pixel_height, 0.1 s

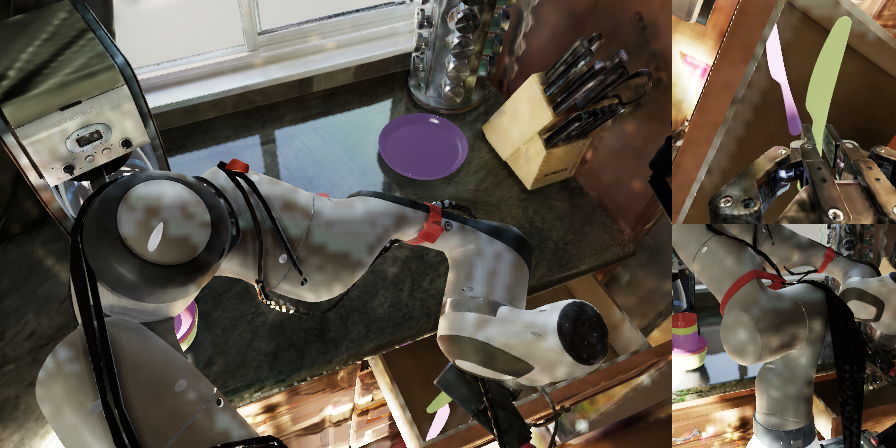R 218 858 328, -15 96 24, -74 -26 62, 15. Camera 1007, 0 80 60, 100 0 0

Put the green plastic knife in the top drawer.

R475365119511484493485
